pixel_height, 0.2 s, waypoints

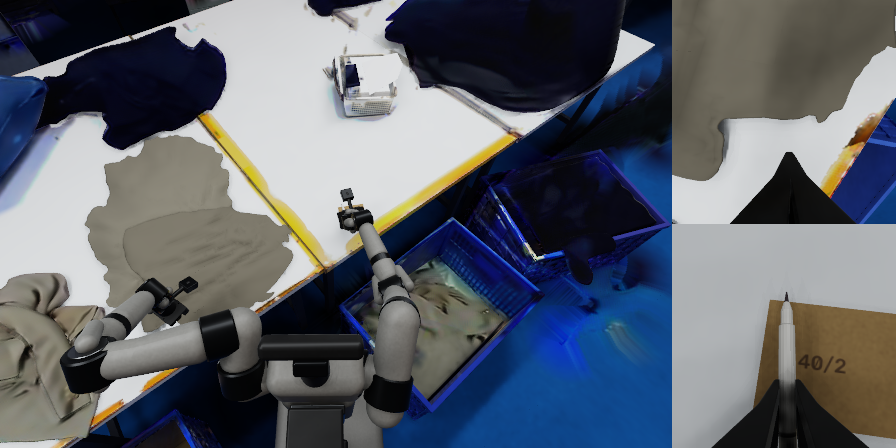R 34 1186 817, -19 78 59, 95 1 30, 10. L -509 1125 390, 1 100 0, 83 -1 -56, 0. Camera 1220, -1 83 55, 100 1 0

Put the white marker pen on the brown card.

R349215033501503500490
